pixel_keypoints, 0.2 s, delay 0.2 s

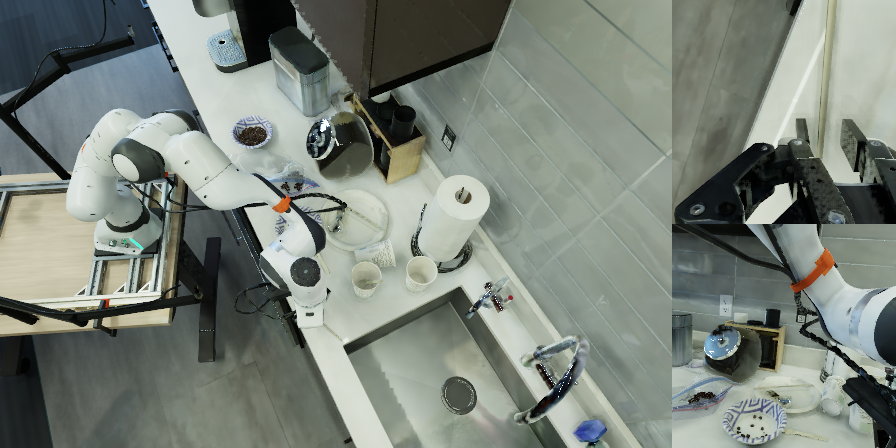R -68 264 1303, 0 46 89, 67 -66 34, 31. Camera 1307, 0 -46 -89

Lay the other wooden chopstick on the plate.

R477618509474644510484628508
